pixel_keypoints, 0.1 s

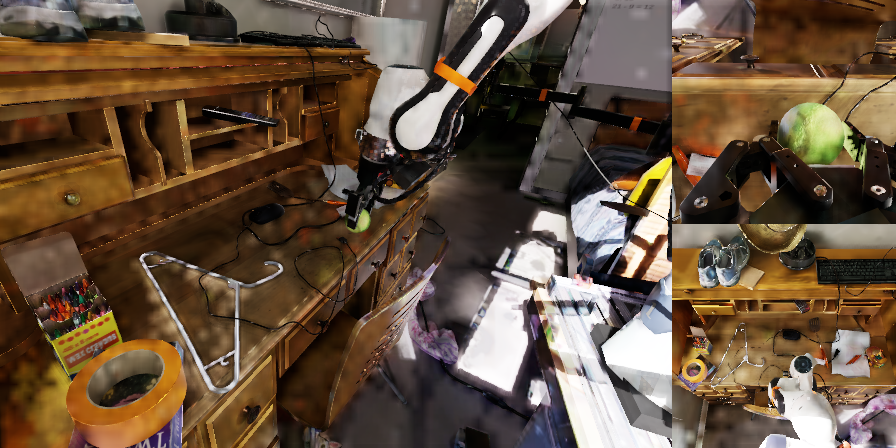R 54 -9 795, -20 81 55, -53 38 -76, 61. Camera 445, 7 -87 -48

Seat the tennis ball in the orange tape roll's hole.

R539425486531488467523498504
